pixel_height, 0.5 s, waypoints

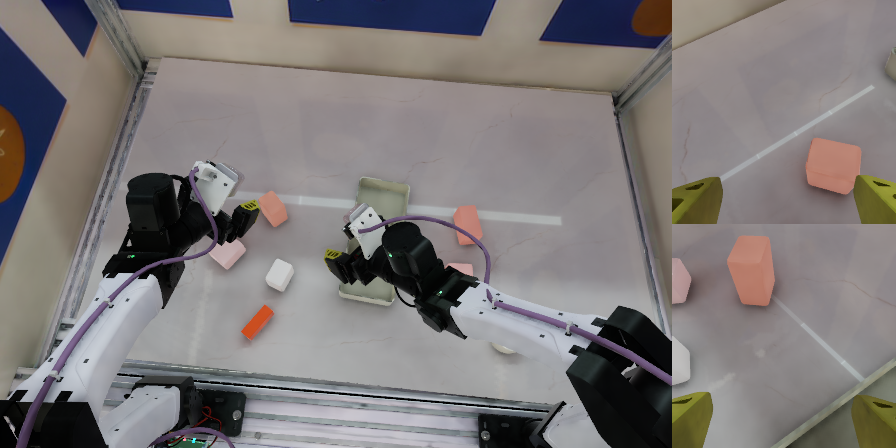R 28 720 268, -63 53 57, 69 6 72, 69. L -170 664 336, 43 52 74, 81 13 -57, 68. Camera 802, 1 92 39, 100 -1 0

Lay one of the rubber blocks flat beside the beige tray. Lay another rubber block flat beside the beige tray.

R303266072507470500499 L248199105495528492499
